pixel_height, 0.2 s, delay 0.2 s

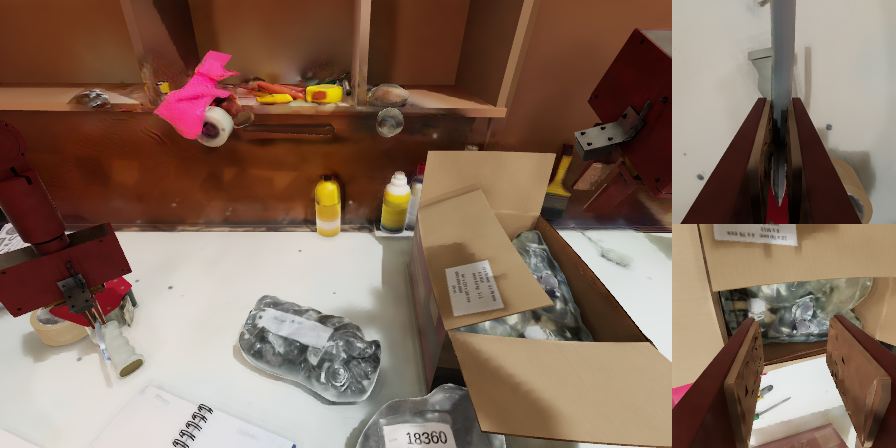R 291 161 322, 2 94 35, 7 -35 94, 27. L -382 402 351, 0 100 1, -76 1 -64, 5. Base. Camera 535, 0 54 84, 100 -1 0

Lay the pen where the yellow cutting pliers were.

R595192374500500500499 L173319080500518501495 B500500500
